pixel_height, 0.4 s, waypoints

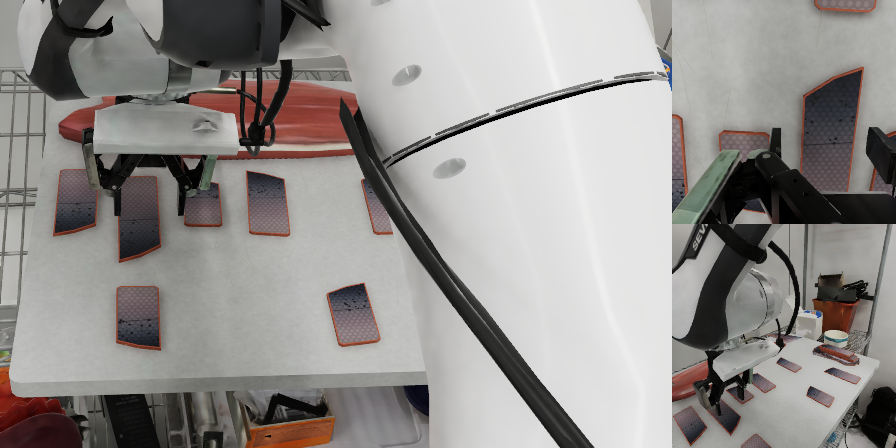R -124 675 797, -4 100 1, -98 -3 -20, 64. Camera 744, 8 64 76, 99 -13 0

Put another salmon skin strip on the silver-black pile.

R139223036499501495499
